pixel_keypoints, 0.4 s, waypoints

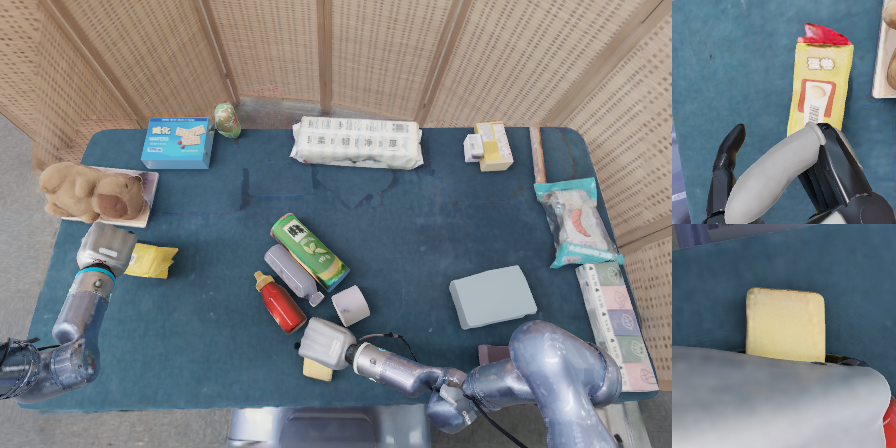R -31 278 796, -4 59 81, -99 -14 5, 53, tips -28 93 118, -49 139 134, -43 84 83, -61 79 76, -73 80 61. L -457 84 739, -27 48 83, 7 -85 52, 84, tips 20 81 133, 32 154 141, 29 76 82, 46 81 73, 59 83 56. Camera 858, 0 -36 -93

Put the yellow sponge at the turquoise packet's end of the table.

R486658486491688489480686486 L262522500288526502267599498i500500500
